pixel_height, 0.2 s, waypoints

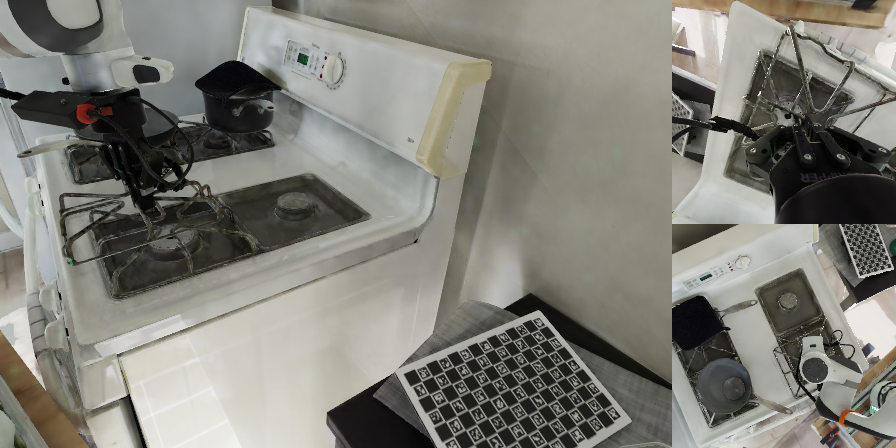R -287 338 592, 10 99 -7, -83 13 54, 16. Camera 410, 2 53 85, 100 -4 0

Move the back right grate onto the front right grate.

R146201068505500495485
